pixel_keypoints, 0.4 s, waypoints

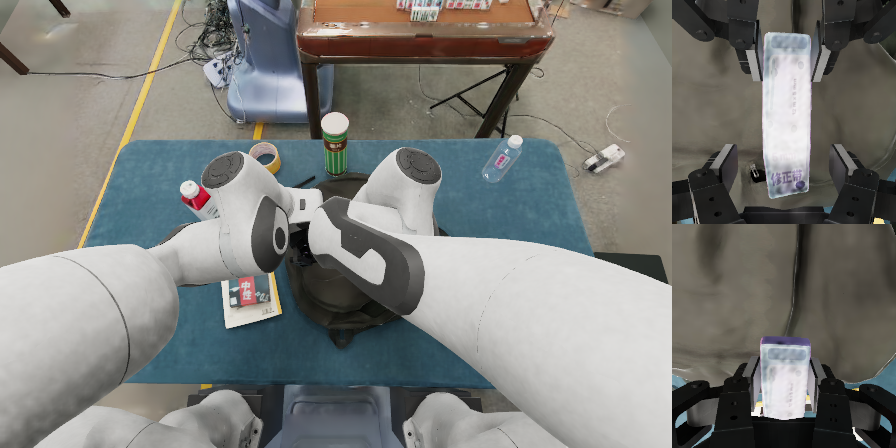R 20 43 732, -29 38 88, 2 92 -39, 32. L -52 44 737, 33 37 87, 3 92 -40, 62. Camera 851, -2 -40 -92

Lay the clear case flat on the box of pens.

R526498500507521492507534509 L454500500477557498478502502
